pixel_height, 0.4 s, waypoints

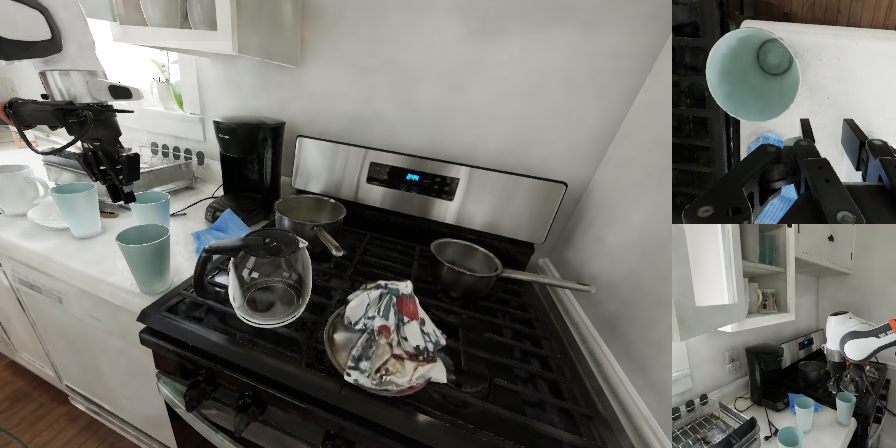R -403 238 516, 15 99 -1, -95 15 28, 28. Camera 423, 5 44 90, 99 -11 0

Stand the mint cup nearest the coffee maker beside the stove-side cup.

R136175176497526505505
